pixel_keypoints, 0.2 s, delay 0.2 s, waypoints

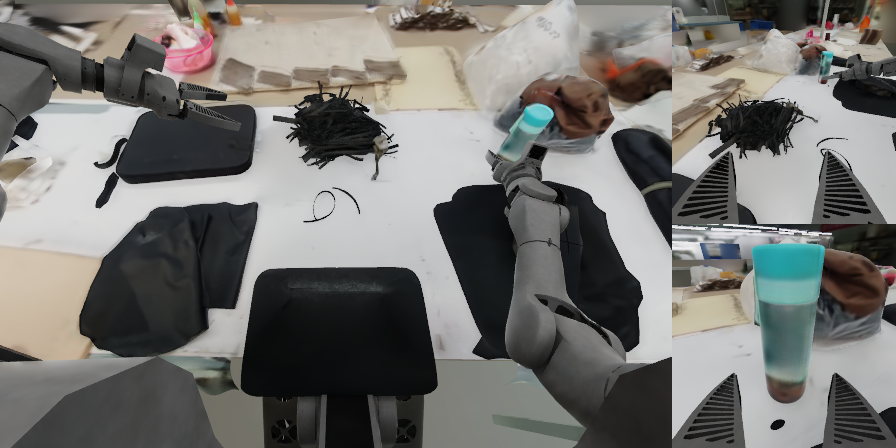R 548 -205 859, 37 -47 80, 91 36 -21, 118. L -266 -282 675, 74 -2 67, 44 77 -47, 116. Base. Head 0 59. Camera 694, 0 -52 -85

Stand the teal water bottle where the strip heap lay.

R678411535652386530693404533 L339310502401357497387308504 B500500500 E500500
